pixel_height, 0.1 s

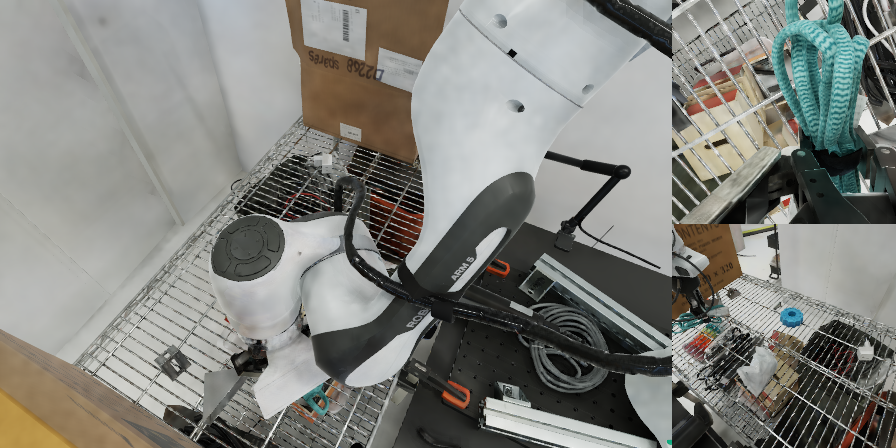R -89 626 200, -2 100 1, -84 -1 -55, 33. Camera 693, 0 79 61, 100 0 0

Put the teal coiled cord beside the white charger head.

R289358075498500498467
